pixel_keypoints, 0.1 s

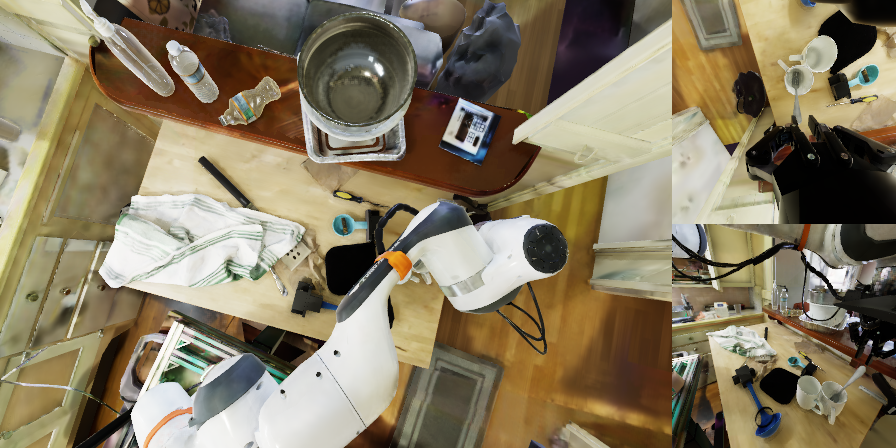R 291 46 751, 3 4 100, -89 -46 4, 27. Camera 989, 0 -12 -99

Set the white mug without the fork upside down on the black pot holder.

R632561521619552521598546514
